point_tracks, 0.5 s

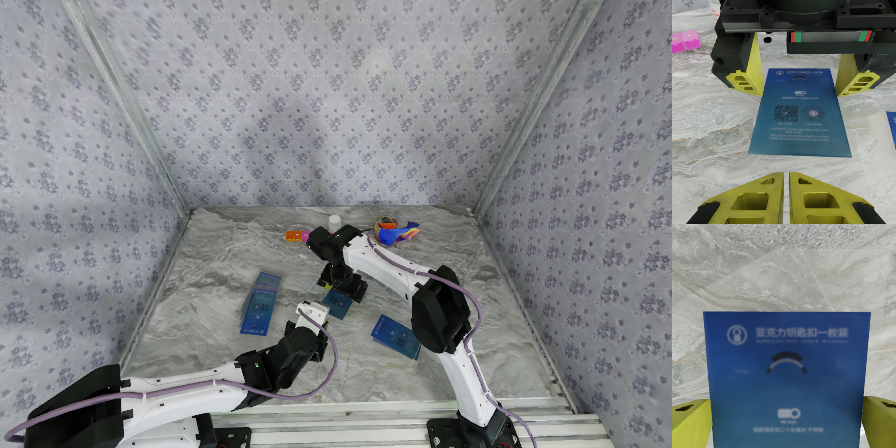R 18 196 819, 4 63 78, 89 33 -31, 75. L -41 241 721, 37 -29 88, 91 32 -27, 0. Camera 811, 1 -68 -73
0: (341.5, 271.4, 0.726)
1: (327.8, 285.7, 0.834)
2: (357.5, 298.9, 0.805)
10: (296.8, 352.2, 0.614)
11: (323.5, 321.1, 0.718)
12: (316.4, 317.8, 0.723)

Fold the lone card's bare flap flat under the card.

0: (341.5, 271.4, 0.726)
1: (329.4, 286.4, 0.832)
2: (355.8, 298.2, 0.806)
10: (302.8, 353.5, 0.653)
11: (328.7, 324.6, 0.754)
12: (322.0, 321.1, 0.760)
